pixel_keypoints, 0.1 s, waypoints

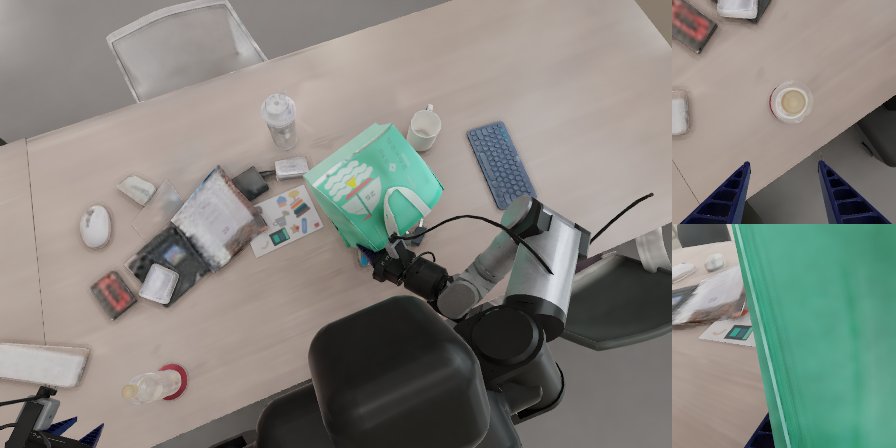R 64 56 1060, -80 -42 44, 59 -68 43, 5. L -452 362 722, 8 -9 99, 98 21 -6, 50. Camera 1119, 0 -29 -96

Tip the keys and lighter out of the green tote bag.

R563562499522534501526528498 L197861500271806500233791500
